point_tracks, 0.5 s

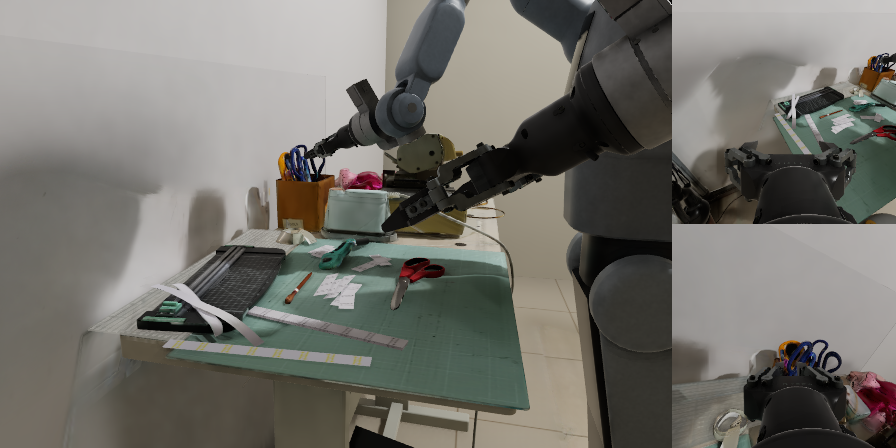R -62 -164 1221, -64 18 75, 62 -46 64, 22. L 70 -5 473, -66 41 63, 62 -19 76, 103. Camera 334, 0 -97 -24
0: (342.9, 139.0, 1.131)
1: (304.2, 157.8, 1.207)
2: (315.6, 151.3, 1.234)
10: (529.9, 153.6, 0.397)
11: (443.8, 208.1, 0.520)
12: (375.2, 232.3, 0.426)

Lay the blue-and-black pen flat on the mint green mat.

0: (335.1, 148.3, 1.135)
1: (296.8, 163.7, 1.212)
2: (307.7, 157.4, 1.237)
